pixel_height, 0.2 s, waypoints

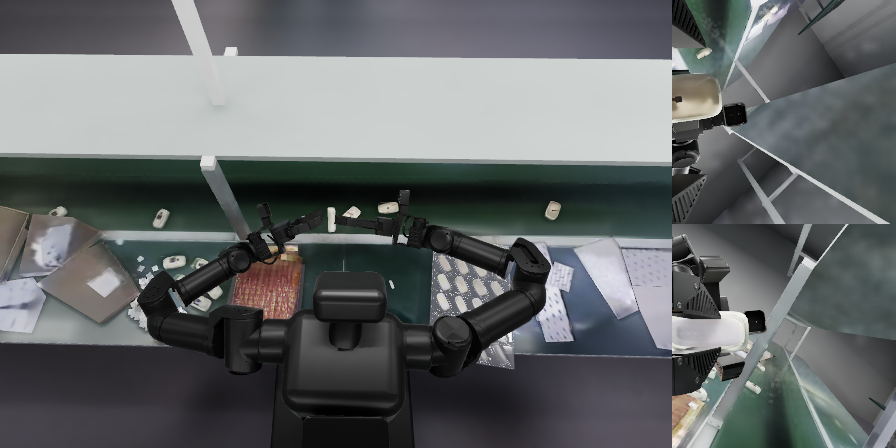R -2 1104 579, -99 -2 16, 6 86 51, 27. L -38 1083 587, 93 -22 30, 2 -78 -62, 108. Camera 1363, -1 89 45, 100 1 0

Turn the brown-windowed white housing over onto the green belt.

R339220259500500500473 L331222252483498487499
